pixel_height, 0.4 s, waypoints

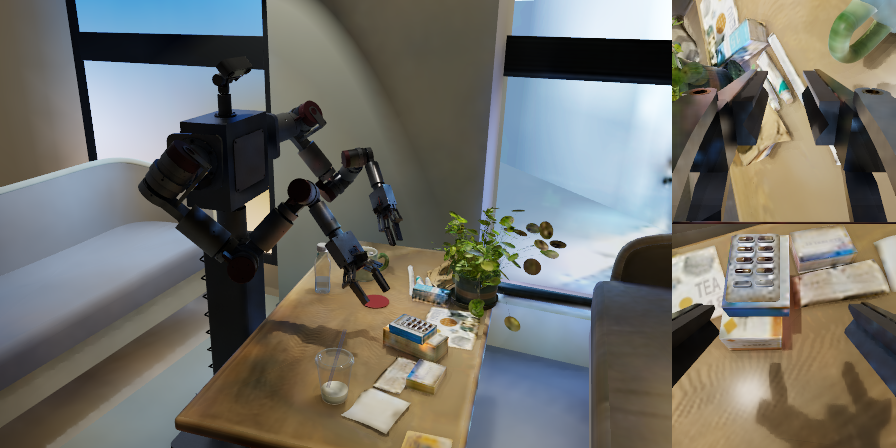R 114 740 1443, 55 70 -45, -64 1 -77, 81. L 206 753 1908, 24 69 -69, -56 67 47, 24. Camera 880, 0 34 94, 100 0 0

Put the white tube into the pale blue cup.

R378299138500500500501 L412250093486455567499
